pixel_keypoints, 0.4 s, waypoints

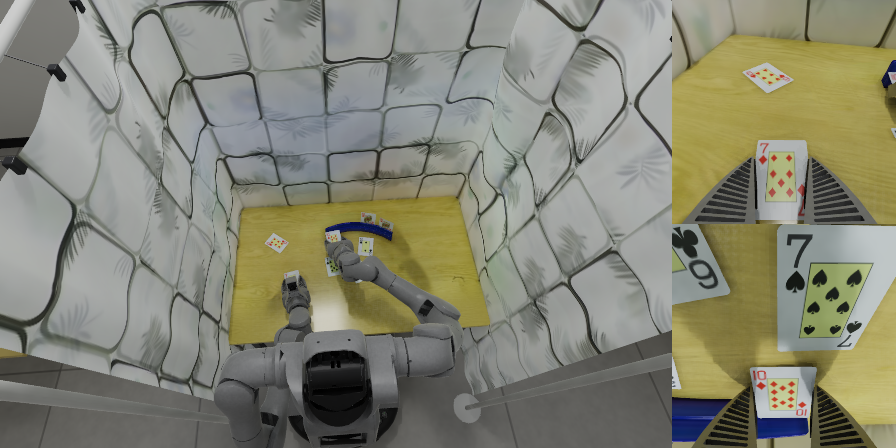R -6 72 1599, -17 -23 96, -97 19 -13, 61. L -174 229 1517, -19 -30 94, 96 -25 11, 53. Camera 1447, -3 -49 -87

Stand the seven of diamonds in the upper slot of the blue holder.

R504537500507522499491526500 L461607501465583501450588502
